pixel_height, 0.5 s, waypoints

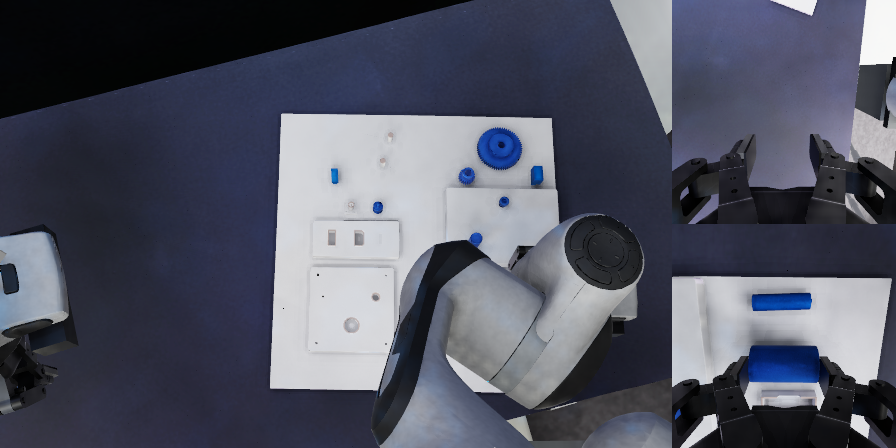R 226 946 157, -1 100 0, -2 0 -100, 55. L -273 686 85, 2 100 -3, 30 -3 -95, 44. Camera 990, 0 96 28, 100 0 0

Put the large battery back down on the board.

R514314044500500500530 L035346304500500500501
